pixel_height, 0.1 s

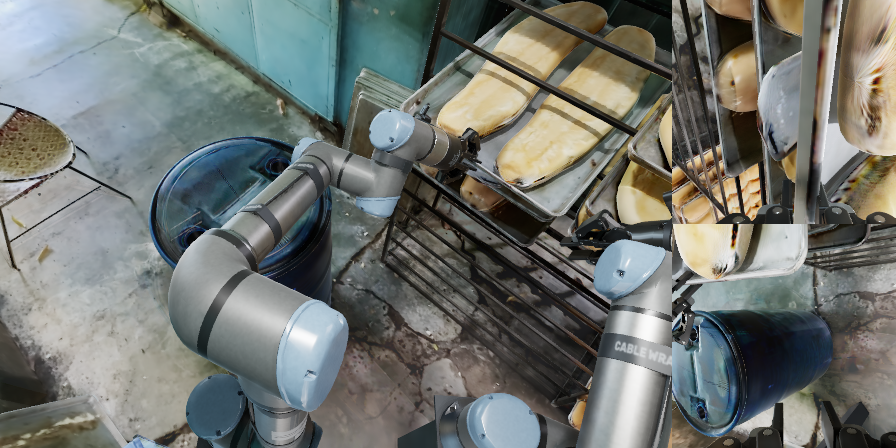R 429 641 342, -41 82 40, 60 57 -56, 30. L 324 727 607, 73 63 27, 46 -75 48, 17. Camera 1063, 1 85 52, 100 -1 0

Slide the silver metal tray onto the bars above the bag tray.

R573248422500500500501 L472165333499500501484
